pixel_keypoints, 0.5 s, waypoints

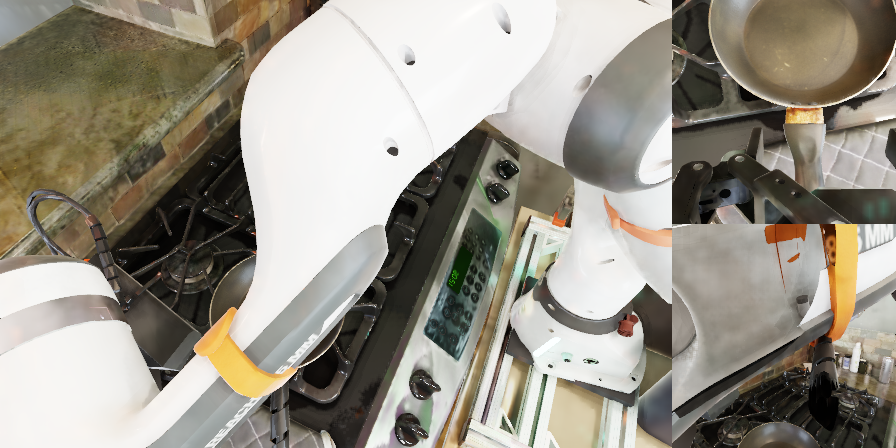R -162 176 539, 33 17 93, 80 48 -37, 88. Camera 685, 0 -61 -79

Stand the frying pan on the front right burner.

R283757480330685485393760488
